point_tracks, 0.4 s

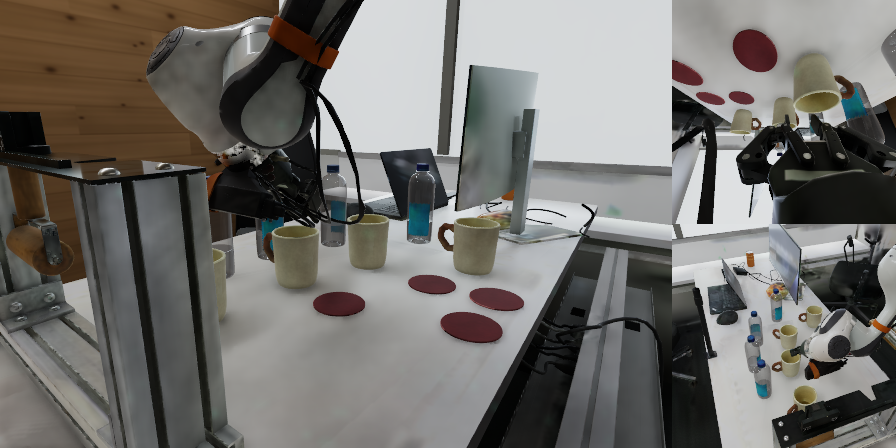R -54 -18 697, 42 54 73, -81 -15 57, 43. Camera 303, 0 -97 -25
0: (269.8, 171.5, 0.609)
1: (319.7, 216.6, 0.679)
2: (292.9, 212.0, 0.715)

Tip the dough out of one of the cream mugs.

0: (270.9, 171.2, 0.608)
1: (320.9, 216.6, 0.677)
2: (293.7, 212.0, 0.714)
